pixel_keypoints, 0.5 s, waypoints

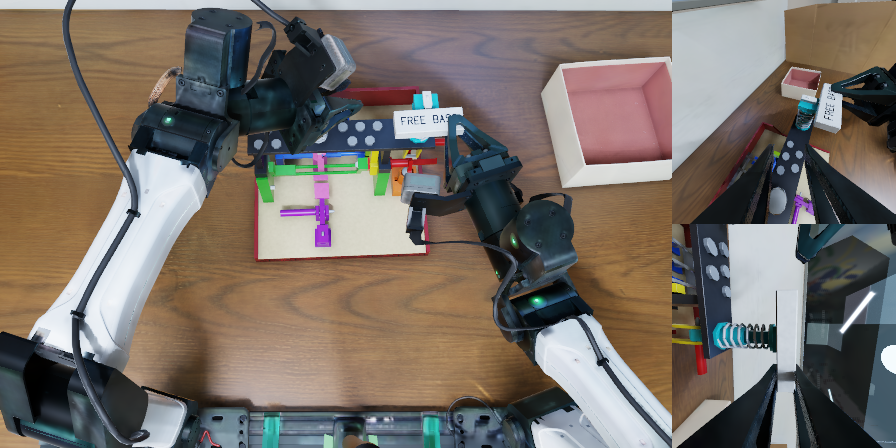R 147 -118 690, -32 -90 30, -2 -31 -95, 16. L 13 -155 682, 81 -22 54, 43 86 -29, 31. Camera 900, 0 -32 -95

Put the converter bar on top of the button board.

R659486501619361489623349510 L424327500
